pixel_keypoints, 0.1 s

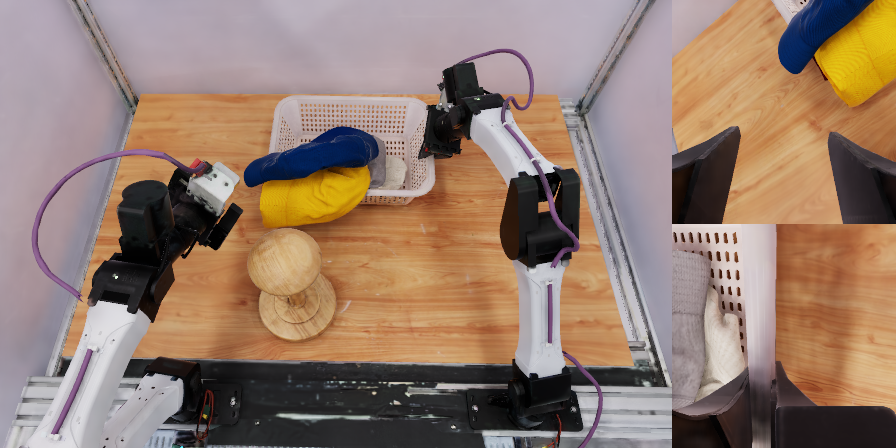R 197 -157 1097, -25 2 97, 96 17 24, 11. L -212 -39 852, 34 -56 76, 80 60 9, 66. Camera 951, -2 -51 -86

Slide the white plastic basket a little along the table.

R614380499585393501594396498 L338526503397486503360445503
